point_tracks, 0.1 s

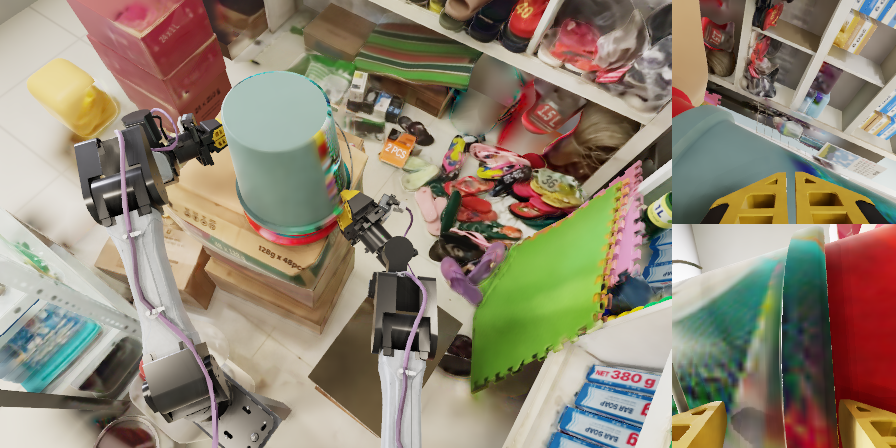R 16 -51 923, -64 -74 18, -22 41 89, 51. L -242 -214 939, 81 -47 36, -13 -74 -66, 0. Camera 702, 0 -42 -91
0: (379.2, 241.9, 0.901)
1: (347.1, 193.6, 0.891)
2: (339.7, 208.2, 0.954)
10: (177.9, 150.4, 0.895)
11: (227.0, 125.1, 0.932)
12: (229.7, 133.0, 0.945)

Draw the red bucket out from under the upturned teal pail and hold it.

0: (377.2, 231.4, 0.891)
1: (338.6, 187.4, 0.875)
2: (333.4, 201.2, 0.940)
10: (177.9, 149.5, 0.893)
11: (227.3, 124.4, 0.930)
12: (229.9, 132.3, 0.943)
